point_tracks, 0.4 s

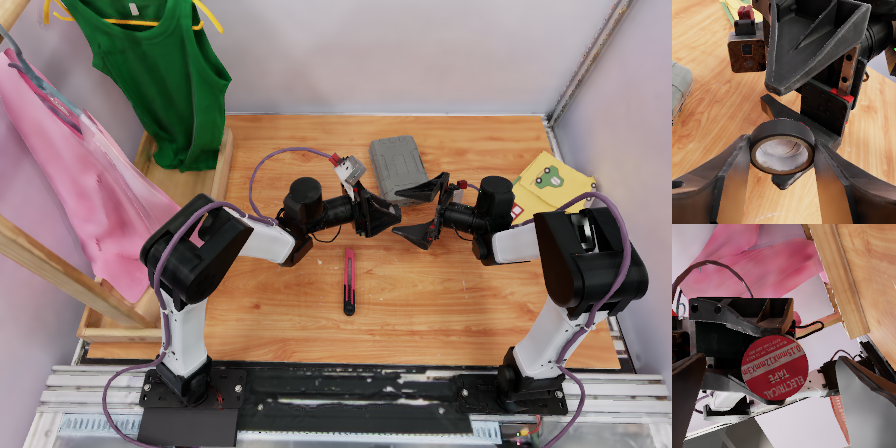R 135 -27 845, -89 -27 38, 0 82 57, 87. L 114 -27 836, 95 -27 14, 27 55 -79, 41. Camera 854, -2 -51 -86
0: (457.5, 226.6, 0.800)
1: (402.9, 188.9, 0.815)
2: (398.0, 231.9, 0.876)
10: (336.0, 226.5, 0.818)
11: (396.9, 218.9, 0.811)
12: (385.7, 203.6, 0.860)

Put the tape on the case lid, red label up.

0: (456.4, 226.8, 0.799)
1: (401.5, 190.2, 0.815)
2: (397.0, 231.8, 0.874)
10: (336.0, 226.4, 0.818)
11: (393.0, 213.6, 0.828)
12: (389.3, 208.6, 0.843)
